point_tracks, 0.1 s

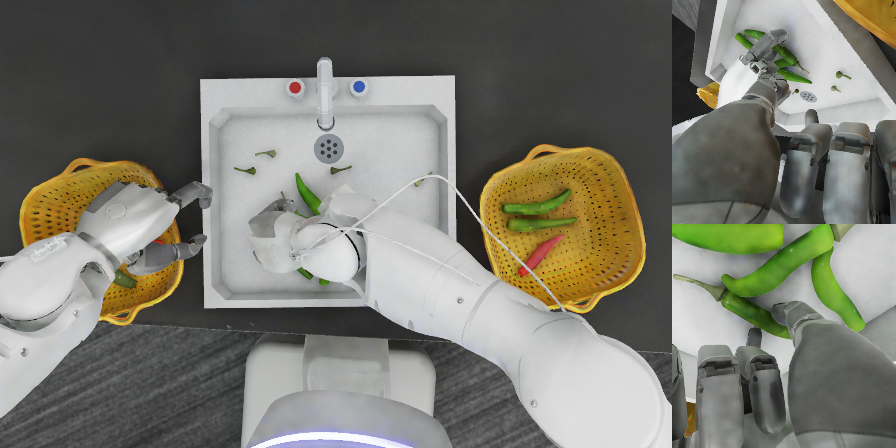R -78 26 839, 1 -19 98, 100 1 -1, 24, tips -45 -78 195, -43 -108 194, -24 -75 101, -4 -76 95, 16 -83 86. L -187 -3 709, 38 2 93, 10 -99 -2, 36, tips -47 71 200, -45 114 199, -21 73 101, -1 75 98, 17 80 87. Camera 856, -1 2 -100
0: (279.2, 258.7, 0.721)
1: (274.4, 239.6, 0.839)
2: (301.2, 240.0, 0.839)
3: (-0.045, -0.078, 0.195)
4: (-0.043, -0.108, 0.194)
5: (-0.024, -0.075, 0.101)
6: (-0.004, -0.076, 0.095)
7: (0.016, -0.083, 0.086)
10: (136.0, 219.0, 0.598)
11: (202.1, 201.4, 0.708)
12: (198.1, 241.6, 0.710)
13: (-0.047, 0.071, 0.200)
14: (-0.045, 0.114, 0.199)
15: (-0.021, 0.073, 0.101)
16: (-0.001, 0.075, 0.098)
17: (0.017, 0.080, 0.087)

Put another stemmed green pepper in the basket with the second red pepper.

0: (279.7, 258.4, 0.724)
1: (277.8, 239.5, 0.842)
2: (298.4, 239.8, 0.842)
3: (-0.043, -0.083, 0.193)
4: (-0.042, -0.103, 0.192)
10: (136.0, 219.0, 0.598)
11: (202.3, 200.4, 0.708)
12: (198.0, 242.7, 0.710)
13: (-0.046, 0.072, 0.200)
